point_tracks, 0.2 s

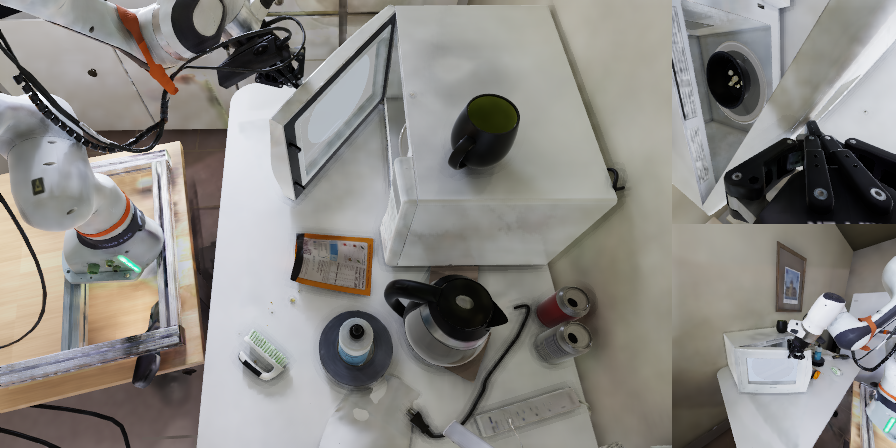R -74 -289 915, 54 39 75, -84 24 48, 0. Camera 960, 0 -46 -89
0: (263.9, 48.8, 0.825)
1: (305.2, 86.2, 0.910)
2: (297.7, 89.9, 0.920)

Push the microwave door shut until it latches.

0: (274.4, 65.8, 0.805)
1: (316.1, 102.0, 0.889)
2: (308.3, 105.7, 0.899)
